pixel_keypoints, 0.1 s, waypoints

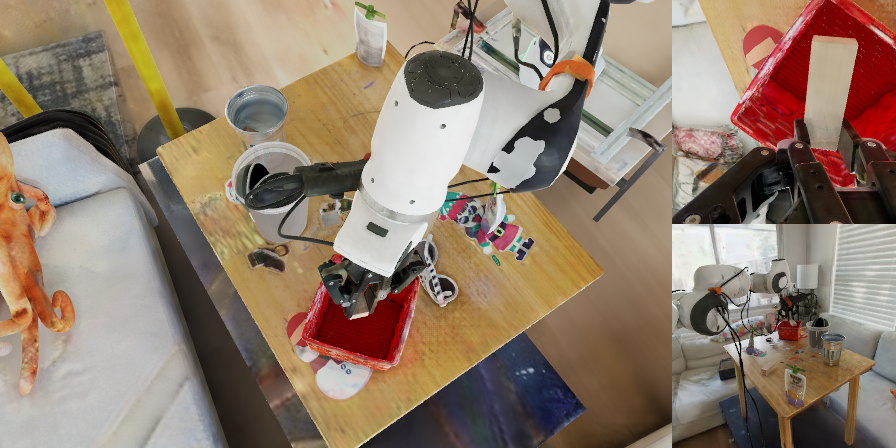R 30 106 691, -18 67 72, 93 -12 35, 27. Camera 775, -1 -46 -89

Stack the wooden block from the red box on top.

R568474477536570490551568475
